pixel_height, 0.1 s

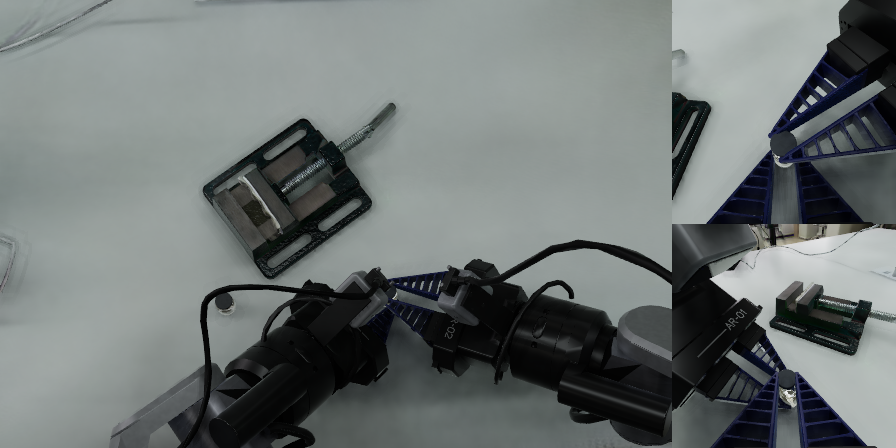R 58 965 187, -85 38 35, 39 2 92, 18. L 56 1001 187, 61 56 57, 68 0 -73, 21. Camera 1012, 0 96 26, 100 0 0

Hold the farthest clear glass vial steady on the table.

R390291047500500500486 L386298011500500500493
